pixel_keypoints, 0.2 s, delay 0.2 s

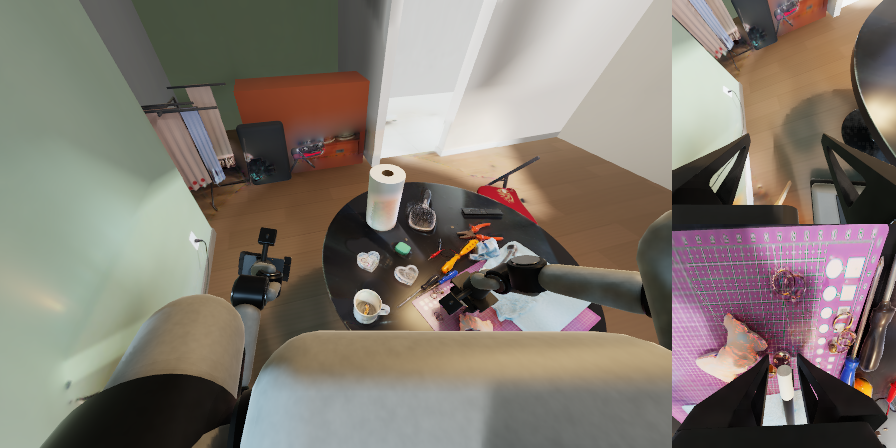R 372 239 668, 1 71 71, -46 -63 63, 34. L -203 111 680, -13 -9 99, 98 15 14, 89. Base. Camera 668, -1 -70 -72

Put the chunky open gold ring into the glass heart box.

R642590501630629509619613493 L425573500450558499417551501 B500500500
